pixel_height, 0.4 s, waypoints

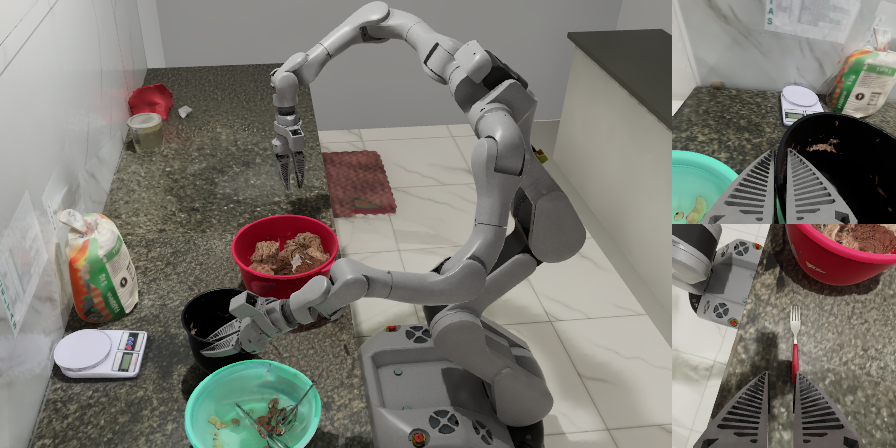R -136 1141 1887, 6 99 -13, -93 0 -38, 33. L -299 1149 1167, -82 56 12, 3 -16 99, 14. Camera 1289, 0 56 83, 100 0 0

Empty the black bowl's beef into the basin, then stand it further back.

R293185148500500500501 L208348138501500499536
